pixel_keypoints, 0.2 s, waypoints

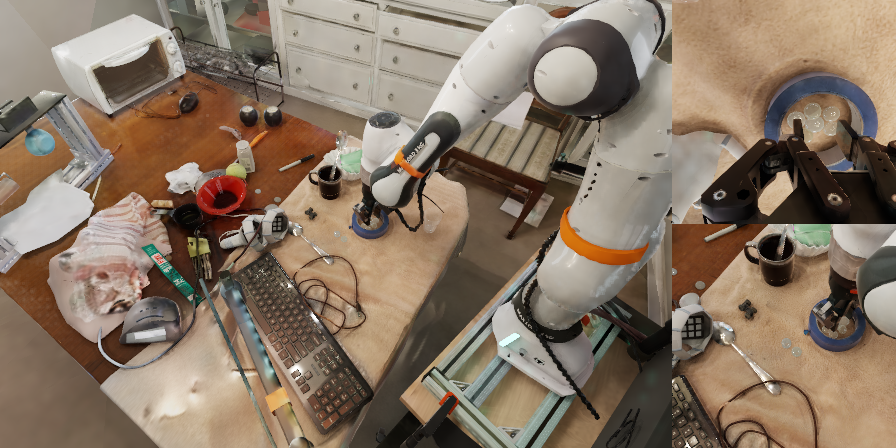R 103 -19 1079, 0 60 80, -75 53 -40, 34. Camera 888, 0 -61 -80

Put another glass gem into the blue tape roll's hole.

R530437468535473472520491468
